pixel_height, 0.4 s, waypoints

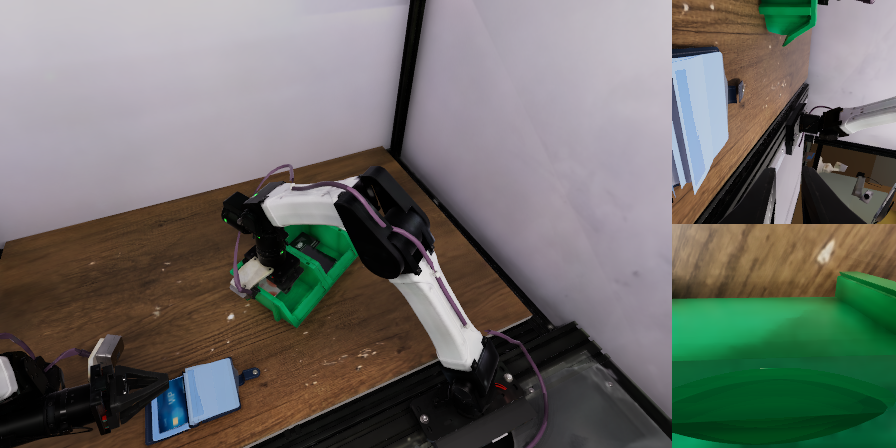R -139 676 479, -7 100 5, -81 -8 57, 69. L -285 604 225, 87 27 41, 23 -96 13, 12. Camera 707, 0 72 70, 100 0 0

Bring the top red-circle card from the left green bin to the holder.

R274282022500500500499 L161383103500500500499
